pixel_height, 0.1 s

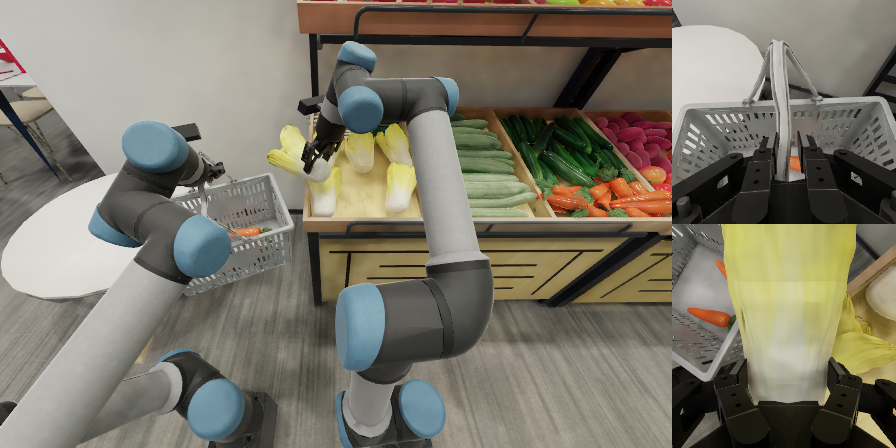R -49 406 617, -33 94 8, 60 14 79, 65. L -336 399 533, -24 71 66, 92 -4 38, 17. Camera 827, 1 72 69, 100 -2 0

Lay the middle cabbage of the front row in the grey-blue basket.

R296171413487487498460 L203179427500500500483
